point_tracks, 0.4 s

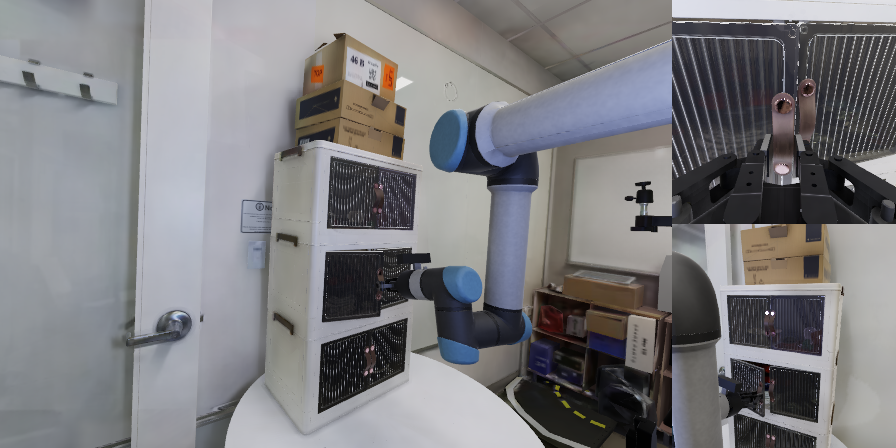R 145 183 808, -42 21 88, 90 3 43, 19. Camera 623, 5 -100 -3
0: (411.0, 284.6, 0.702)
1: (378.9, 285.5, 0.799)
2: (389.6, 284.7, 0.816)

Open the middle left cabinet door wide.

0: (412.4, 287.4, 0.672)
1: (384.1, 287.3, 0.778)
2: (391.8, 287.0, 0.786)
